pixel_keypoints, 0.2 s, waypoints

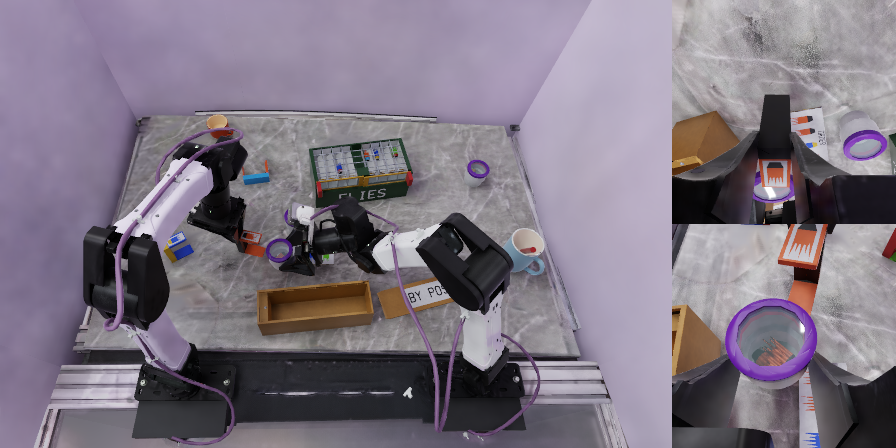R -117 71 967, -97 13 19, -1 -84 54, 56. L -228 20 942, -19 46 87, 24 -83 50, 26. Camera 965, 2 -51 -86

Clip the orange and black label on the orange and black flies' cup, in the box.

R498532494445550503446529479 L398473500401507493397519507
